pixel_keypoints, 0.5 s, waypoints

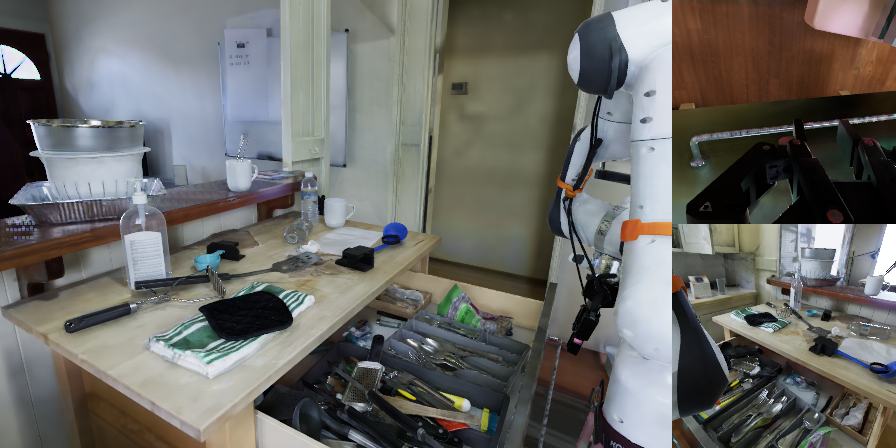R 533 275 909, -33 93 17, -48 -1 -88, 33. Camera 430, 1 -96 -28

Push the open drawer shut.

R755642525736708523737720517
